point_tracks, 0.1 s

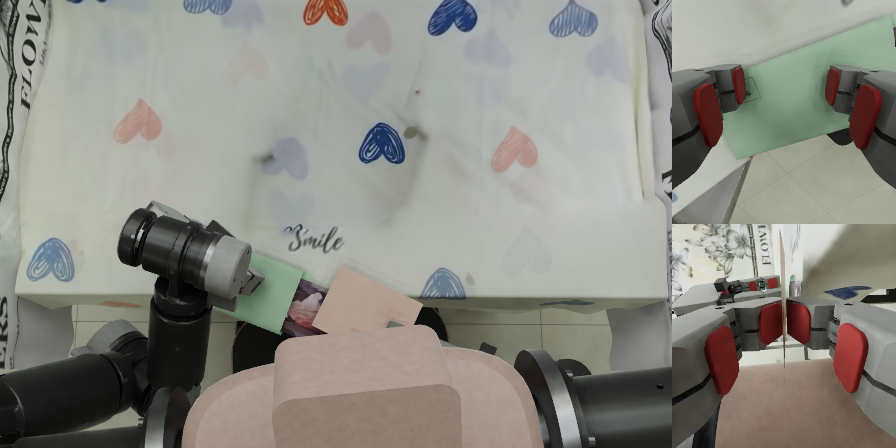R 75 163 1121, -90 -38 21, 11 26 96, 7. L -168 56 1163, 8 10 99, 74 66 -12, 90. Camera 1173, 0 -19 -98
0: (458.8, 364.4, 1.096)
1: (384.7, 330.2, 1.108)
2: (385.5, 332.3, 1.133)
10: (211.0, 255.3, 1.044)
11: (254.9, 283.0, 1.156)
12: (204.7, 236.8, 1.170)

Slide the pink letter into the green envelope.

0: (455.8, 360.2, 1.097)
1: (380.4, 329.3, 1.109)
2: (381.5, 331.3, 1.134)
10: (211.1, 255.5, 1.044)
11: (254.9, 283.0, 1.156)
12: (204.9, 237.0, 1.170)
